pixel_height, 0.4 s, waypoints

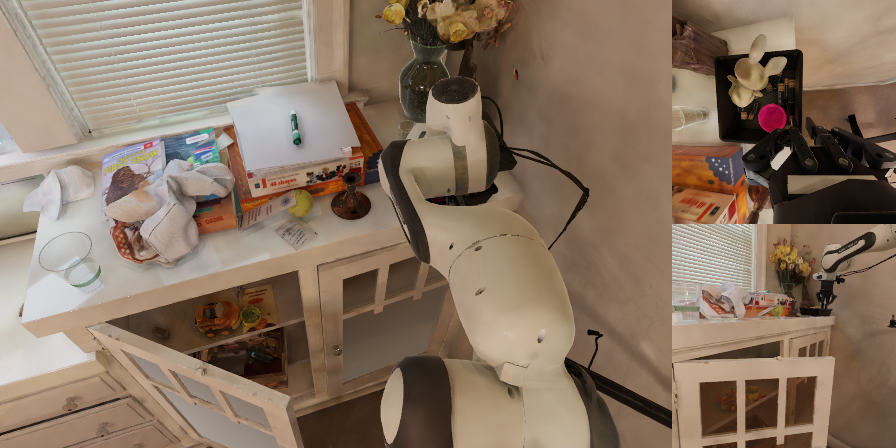R 243 694 657, 20 95 24, 26 18 -95, 23. Camera 754, -1 76 65, 100 1 0

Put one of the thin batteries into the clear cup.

R449202049502501500501
